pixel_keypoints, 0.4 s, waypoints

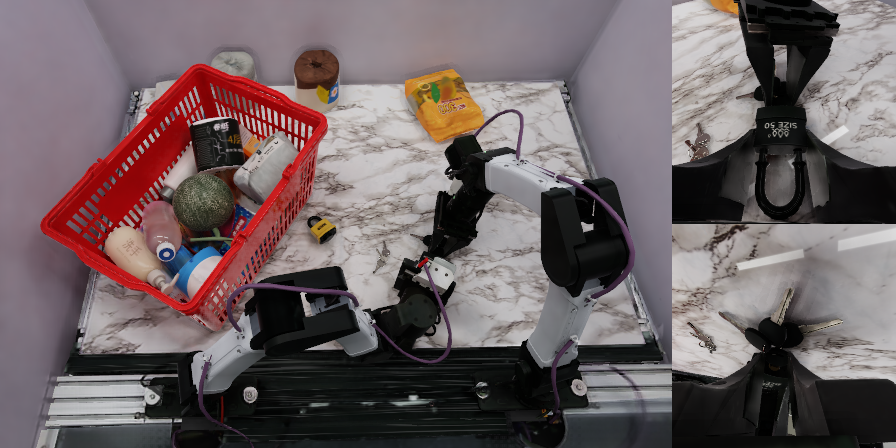R 220 49 1019, -23 51 83, 95 29 9, 26. L 193 95 986, 46 -70 55, 88 43 -18, 53. Camera 938, 0 -49 -87

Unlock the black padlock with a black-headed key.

R628496503598537502607542500 L571640506599574509584564502
